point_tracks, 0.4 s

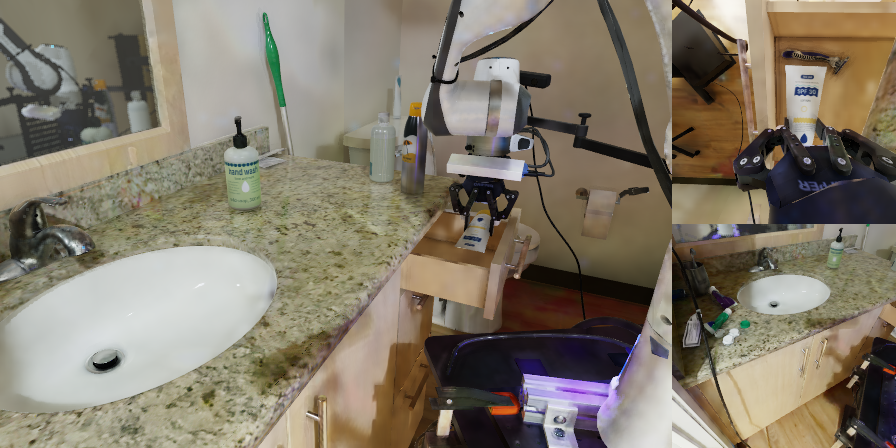R 307 10 1011, 1 92 39, -89 -16 42, 47. Camera 356, 0 -92 -40
0: (485.1, 175.1, 0.964)
1: (495.2, 231.5, 0.997)
2: (463.2, 226.3, 1.025)

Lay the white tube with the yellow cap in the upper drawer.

0: (484.4, 179.3, 0.969)
1: (497.2, 236.0, 1.000)
2: (458.5, 229.0, 1.034)
